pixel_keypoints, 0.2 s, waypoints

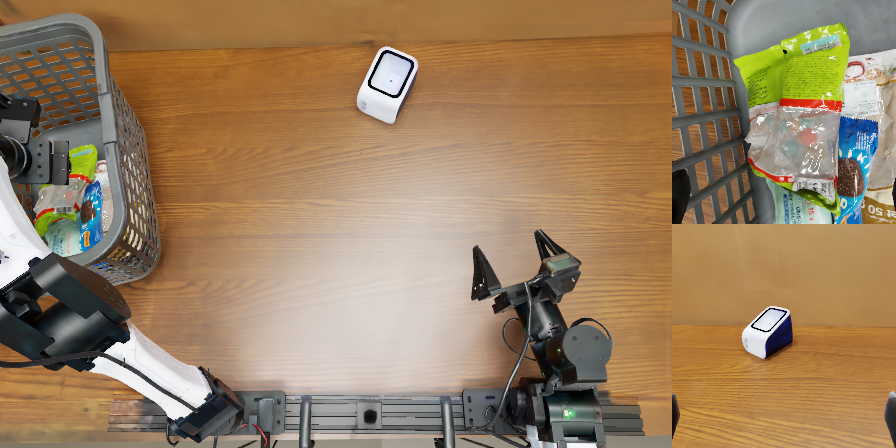R 264 33 739, -27 -90 35, 96 -24 15, 102. L -493 -92 792, -24 0 97, 97 -1 24, 97. Camera 904, -3 -33 -95

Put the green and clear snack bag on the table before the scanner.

L184418560247441548179432556
